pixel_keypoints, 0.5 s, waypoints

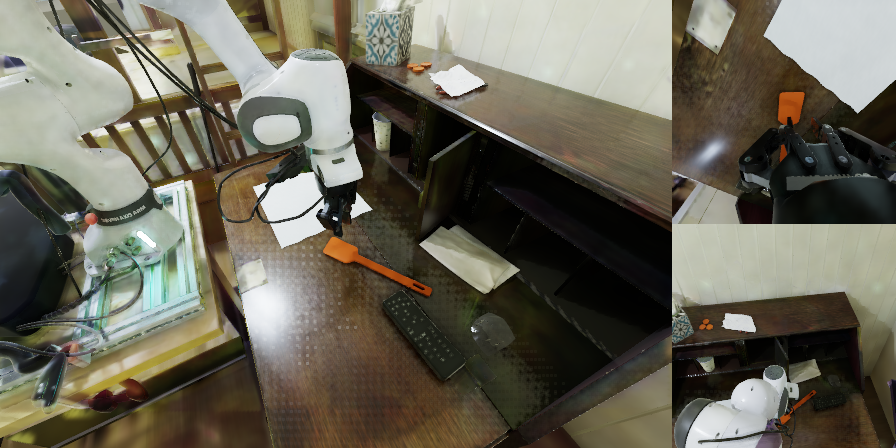R 15 4 625, 13 72 68, 47 -65 60, 39. Camera 523, -8 -70 -71

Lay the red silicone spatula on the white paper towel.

R528472438520549450536519454
